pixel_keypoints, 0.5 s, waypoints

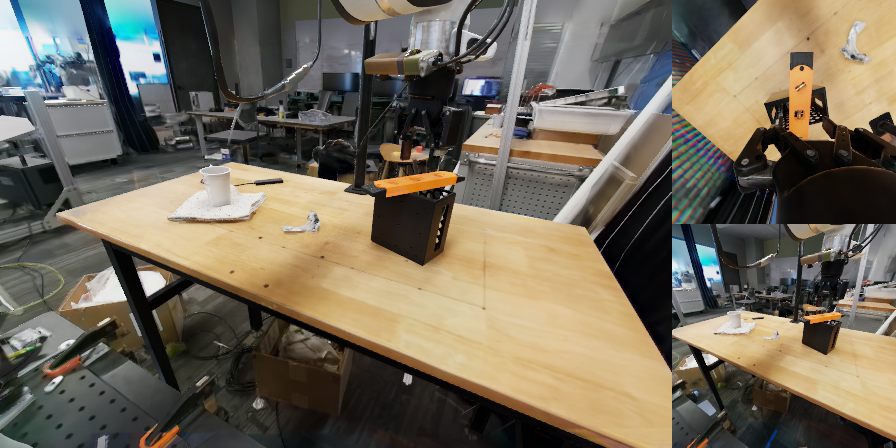R 155 -117 555, -3 89 45, -47 -41 78, 72. Camera 322, 3 -90 -44

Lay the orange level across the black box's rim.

R600245449606364454573354452
